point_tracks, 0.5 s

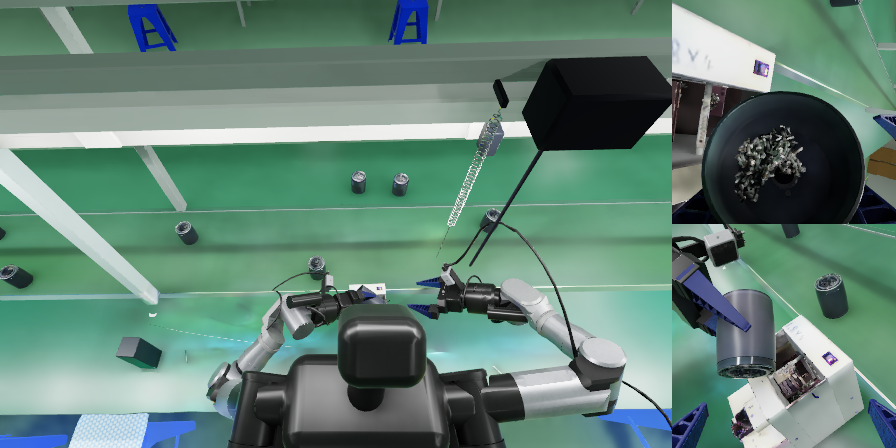R 248 219 1137, -87 -2 49, 42 -52 74, 102. L 103 251 1177, 77 -4 64, 47 -64 -60, 69. Camera 1345, -3 -55 -83
0: (454.6, 298.4, 1.078)
1: (409.8, 307.5, 1.092)
2: (420.0, 281.5, 1.182)
10: (339.5, 308.4, 1.100)
11: (375.0, 294.3, 1.150)
12: (360.7, 308.4, 1.204)

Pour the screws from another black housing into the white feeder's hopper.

0: (454.6, 298.5, 1.078)
1: (409.7, 307.6, 1.092)
2: (420.0, 281.5, 1.182)
10: (350.3, 309.7, 1.104)
11: (383.8, 297.6, 1.158)
12: (373.8, 309.2, 1.196)
